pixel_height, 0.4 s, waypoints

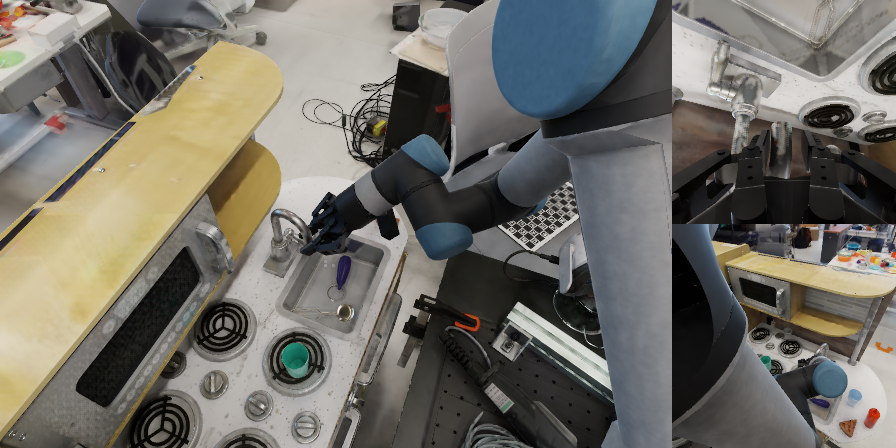R -53 661 466, -71 69 -10, 13 0 -99, 30. Camera 803, 0 79 61, 100 0 0

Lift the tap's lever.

R315236149500498500511
